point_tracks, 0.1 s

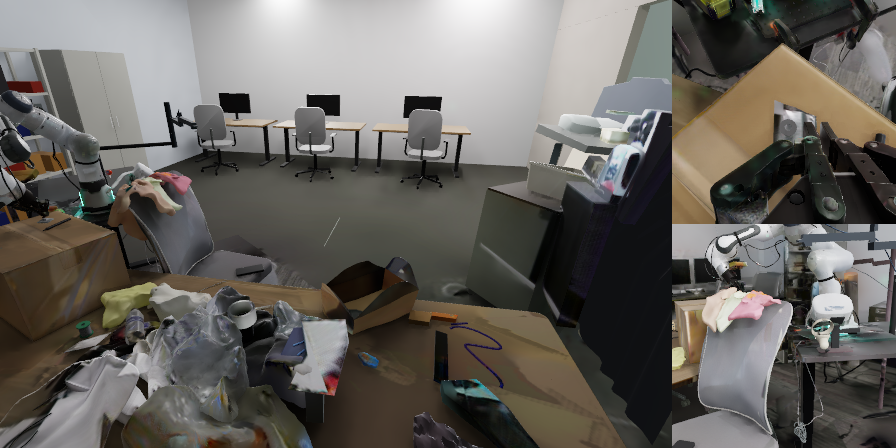R -1222 -47 1444, -8 43 90, 98 -12 15, 7. Camera 867, 0 -91 -41
0: (22.6, 198.5, 1.336)
1: (39.9, 213.3, 1.441)
2: (47.2, 212.5, 1.446)

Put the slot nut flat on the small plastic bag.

0: (23.5, 198.9, 1.340)
1: (41.8, 213.4, 1.447)
2: (47.1, 212.9, 1.449)
